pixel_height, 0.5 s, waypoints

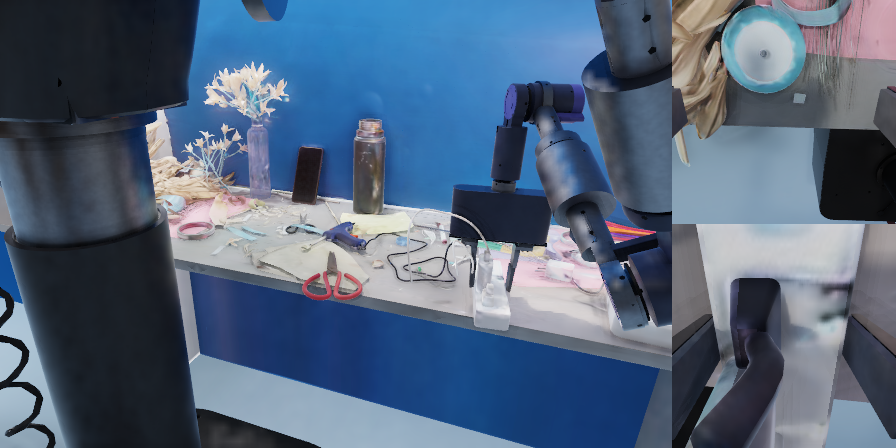R 275 386 707, -2 100 -5, 97 1 -24, 55. L -513 274 1045, -2 100 0, 94 2 -35, 90. Camera 426, 0 36 93, 100 0 0

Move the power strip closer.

R526298049499433500480 L177177162509530479479
